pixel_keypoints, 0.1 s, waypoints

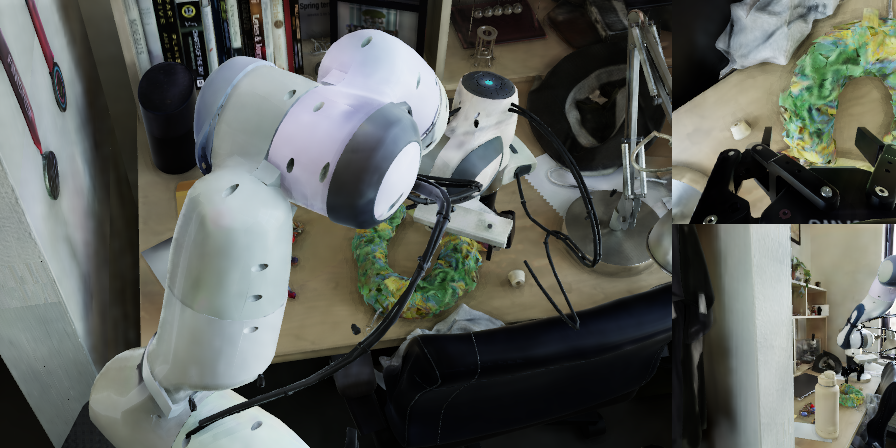R 202 39 1389, 1 65 76, -93 -28 25, 88. Camera 1175, -1 -64 -77

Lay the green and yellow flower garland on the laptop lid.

R629469493653559493589529493
